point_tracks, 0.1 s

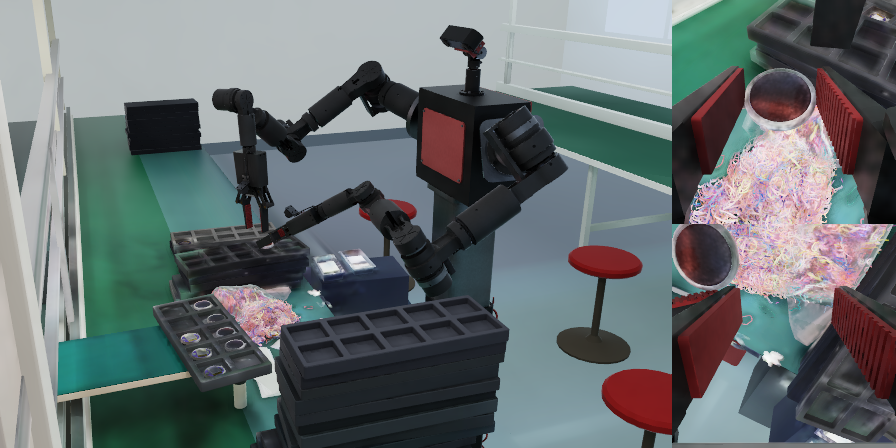R -226 6 2017, 6 95 31, -78 -15 60, 55. L -193 46 1970, -73 36 59, 50 -30 81, 44. Camera 970, 0 -94 -34
0: (252.9, 185.6, 1.979)
1: (266.4, 228.0, 1.994)
2: (247.7, 224.1, 2.039)
10: (296.8, 225.0, 1.899)
11: (273.6, 236.7, 1.995)
12: (260.2, 244.1, 1.944)

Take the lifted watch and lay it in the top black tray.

0: (258.6, 186.2, 1.929)
1: (271.5, 229.7, 1.951)
2: (249.7, 225.0, 1.988)
10: (296.9, 225.0, 1.899)
11: (273.0, 237.0, 1.993)
12: (260.9, 243.7, 1.946)
